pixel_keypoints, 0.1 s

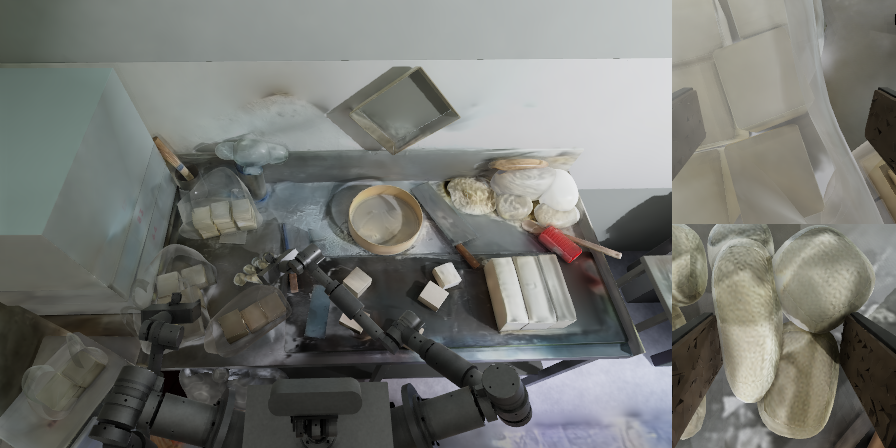R -250 161 1475, -43 9 90, 70 -60 39, 56. L -503 268 1299, -5 -2 100, 100 -3 4, 78. Camera 1400, 1 -52 -85

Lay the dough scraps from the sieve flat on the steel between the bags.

R444565505428573506441557503 L337633500365619500336620500
